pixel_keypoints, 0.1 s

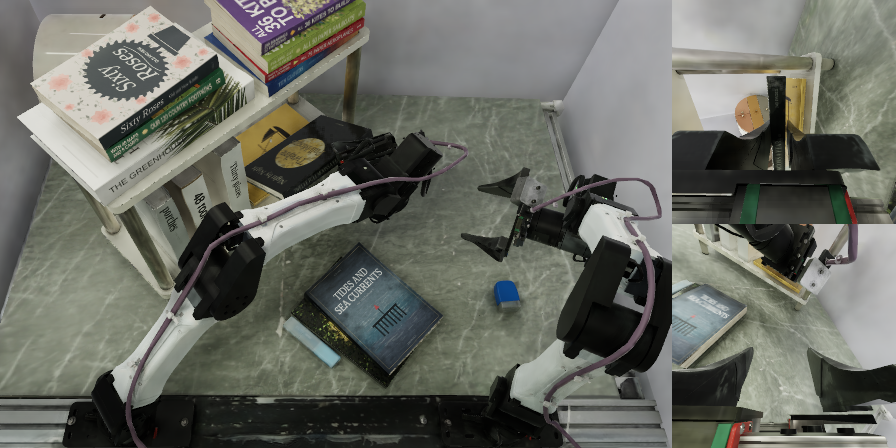R 248 -20 963, -90 -29 33, 36 -92 17, 84. L 11 -133 999, -22 -56 80, 27 75 60, 18. Camera 957, 4 -51 -86

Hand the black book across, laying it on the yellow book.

R709513500630526500649441500 L511421508499382504495364512
